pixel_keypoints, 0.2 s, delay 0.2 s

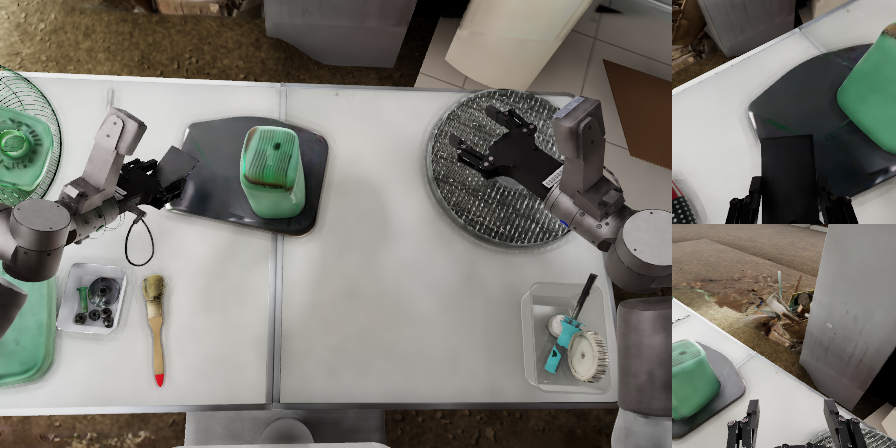R 189 -130 687, -59 -62 52, 78 -60 17, 61. L -280 -80 830, 32 -37 87, 84 53 -9, 51. Camera 878, 8 -29 -95

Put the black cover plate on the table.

R642405584556413580572357581 L226527522297498521269471519
